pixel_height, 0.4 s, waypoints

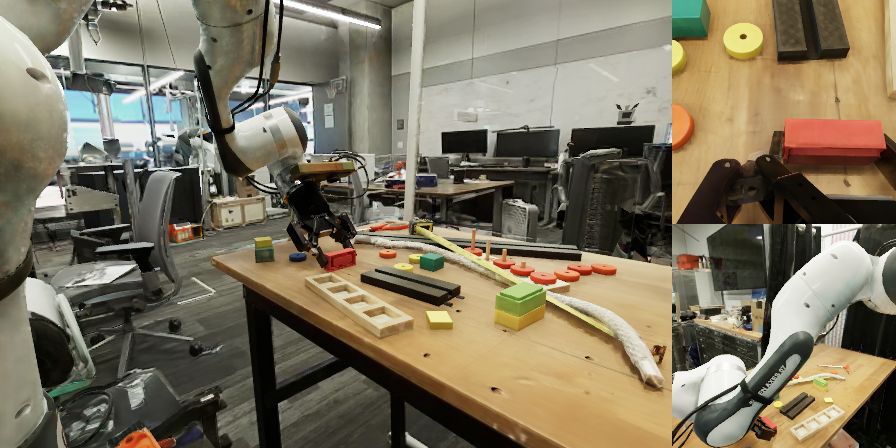R 0 211 690, 44 70 -56, -78 0 -62, 64. Camera 227, -1 20 98, 100 3 0

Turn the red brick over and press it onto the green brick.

R340238059511501509459
